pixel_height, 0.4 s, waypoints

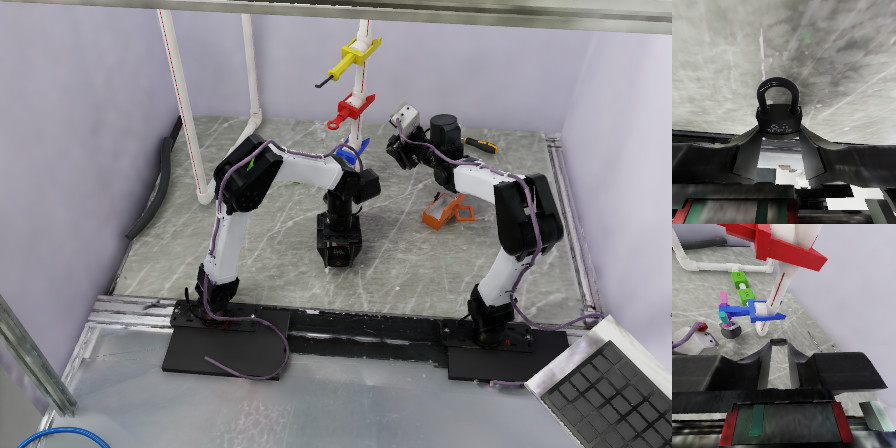R 131 941 1115, -65 23 73, 65 -34 68, 26. L -3 1128 915, -3 100 -3, 100 4 2, 53. Camera 1165, -1 74 68, 100 1 0

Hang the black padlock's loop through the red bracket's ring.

R393146225500500500474 L338234133502500496458
